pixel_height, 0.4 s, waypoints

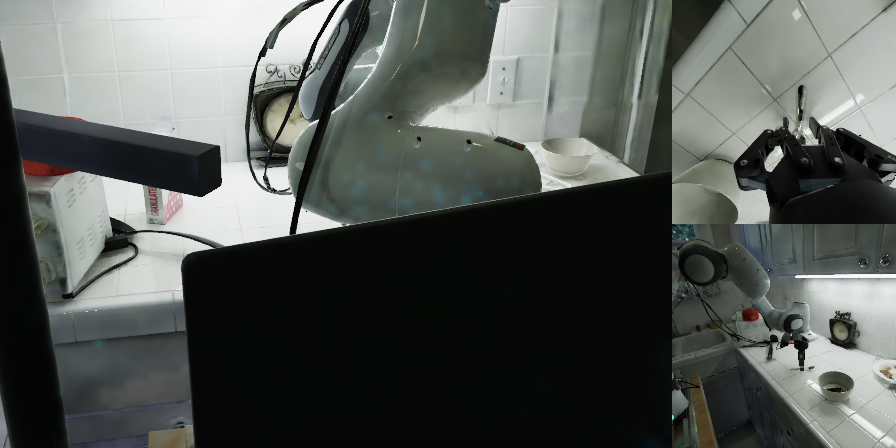R 38 626 1341, 1 100 -3, -89 2 46, 39. Camera 648, 0 43 90, 100 0 0

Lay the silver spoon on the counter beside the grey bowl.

R355224015503500501501
